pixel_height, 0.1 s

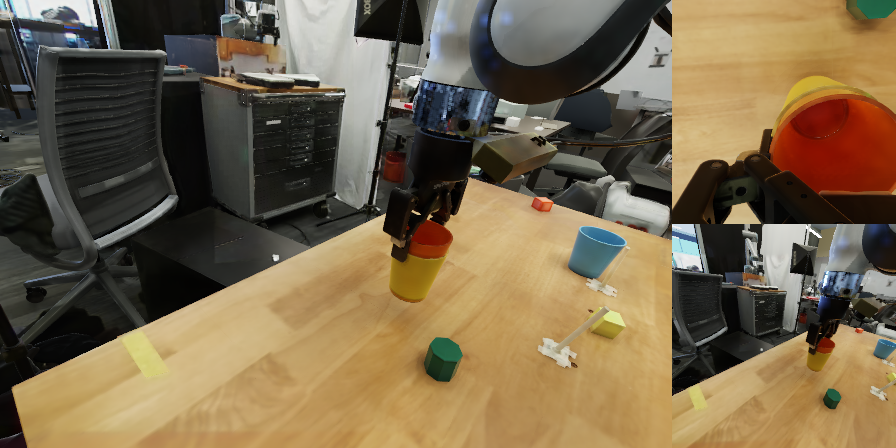R 137 237 395, -1 100 1, -74 0 -68, 78. Camera 351, 5 47 88, 100 -10 0

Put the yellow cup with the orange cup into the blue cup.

R465211170499507498460
